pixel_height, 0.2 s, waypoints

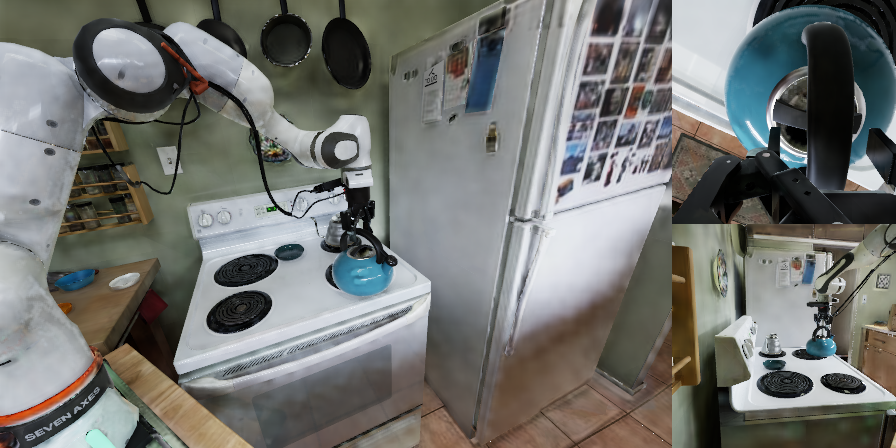R 48 327 717, 0 100 0, 67 0 74, 67. Camera 502, -3 37 93, 100 8 0

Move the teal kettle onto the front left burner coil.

R360236173500499500460
